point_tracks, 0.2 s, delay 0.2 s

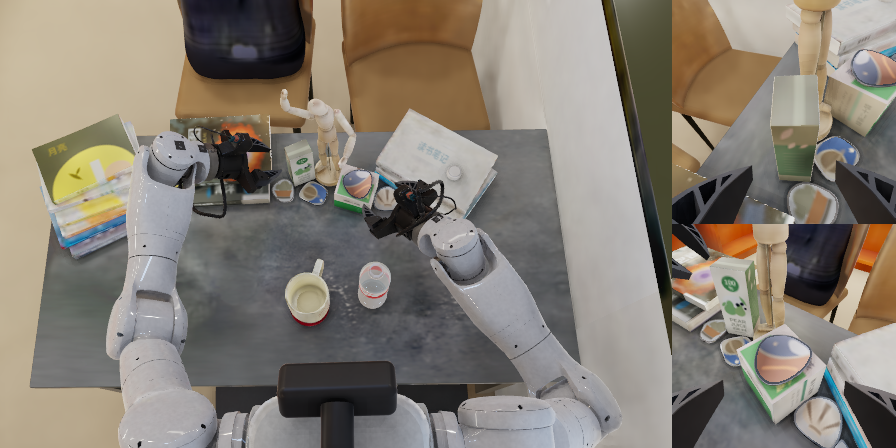R 99 -51 1248, -47 -42 77, 80 -56 19, 80. L -141 -136 1304, 68 -9 73, 44 84 -31, 66. Camera 1305, -2 -34 -94
0: (417.5, 223.8, 1.156)
1: (364.6, 212.9, 1.239)
2: (402.9, 186.0, 1.258)
10: (225.8, 162.1, 1.217)
11: (279.1, 177.4, 1.291)
12: (262.8, 145.3, 1.317)

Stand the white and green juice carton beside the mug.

0: (417.5, 223.8, 1.156)
1: (364.5, 213.1, 1.239)
2: (403.0, 186.0, 1.258)
10: (237.4, 158.7, 1.227)
11: (289.7, 174.9, 1.300)
12: (273.9, 142.7, 1.327)
